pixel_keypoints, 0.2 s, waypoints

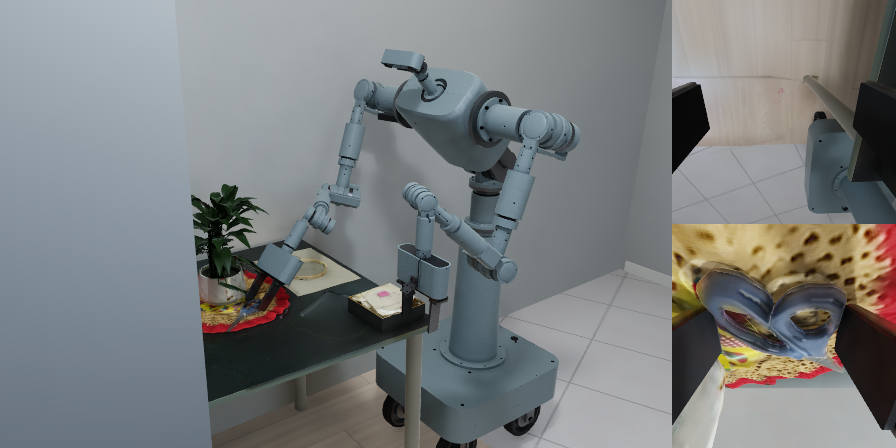R -238 232 1844, -51 86 -10, 61 28 -74, 67. L 209 236 1540, 0 93 37, -56 -31 77, 88. Camera 873, 0 -94 -34

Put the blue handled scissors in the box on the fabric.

R441564500417612492424620508 L586576498570629496597654500
